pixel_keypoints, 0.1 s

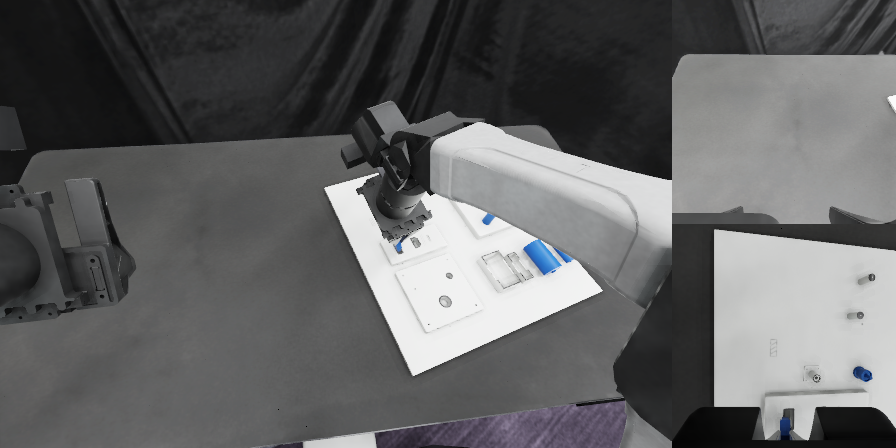R 106 28 562, 0 26 97, 91 -39 10, 7. L -245 47 321, -14 -24 96, 99 -10 12, 74. Camera 536, 4 -54 -84

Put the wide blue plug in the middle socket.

R580497490560523496570515493 L145678501
